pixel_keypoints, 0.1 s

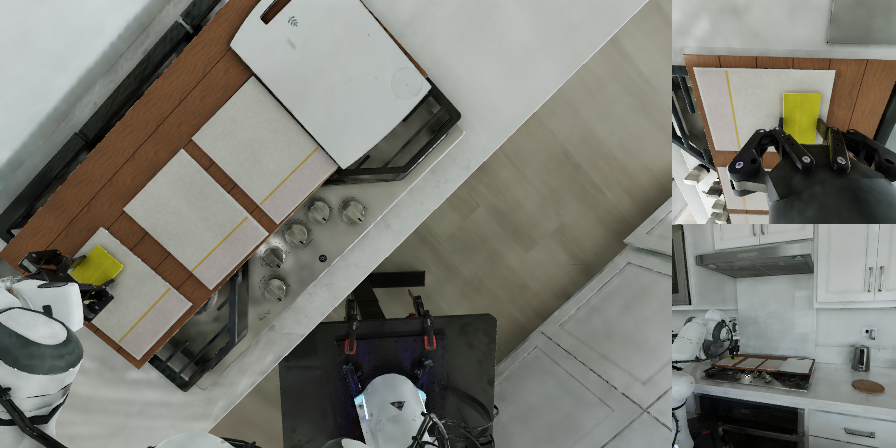R -440 89 691, -4 -13 99, -72 -68 -12, 58. Camera 759, 4 16 -99

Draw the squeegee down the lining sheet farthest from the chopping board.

R209606497271590497242553497
